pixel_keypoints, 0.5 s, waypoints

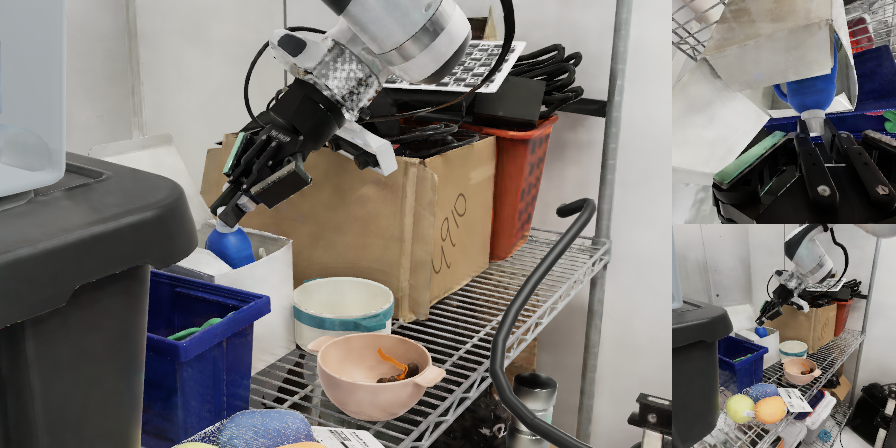R -121 -14 926, -64 77 -9, 52 34 -78, 20. Camera 451, 0 -95 -30

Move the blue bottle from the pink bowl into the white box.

R458382515386497510394507527
